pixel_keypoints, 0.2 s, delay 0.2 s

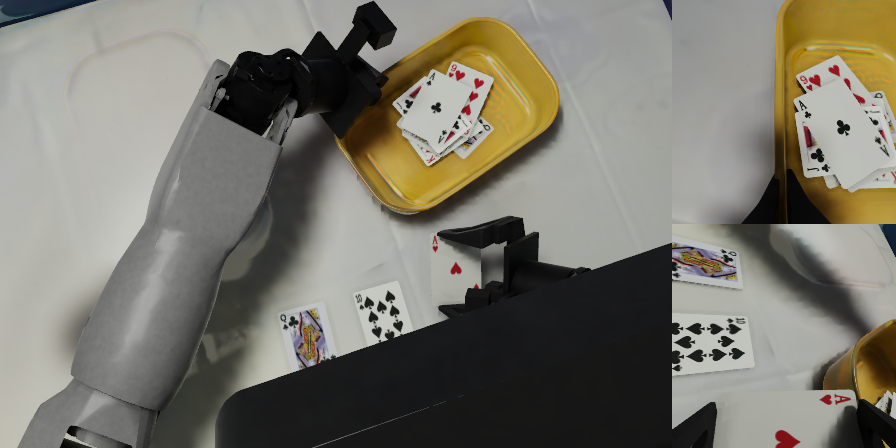R 126 53 925, -77 -13 62, -4 -96 -26, 85. L 49 -170 992, 64 -18 75, 56 77 -29, 4. Camera 990, 0 -22 -97

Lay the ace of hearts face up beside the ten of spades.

R721637501628680506615556506 L474297500546297501536279499
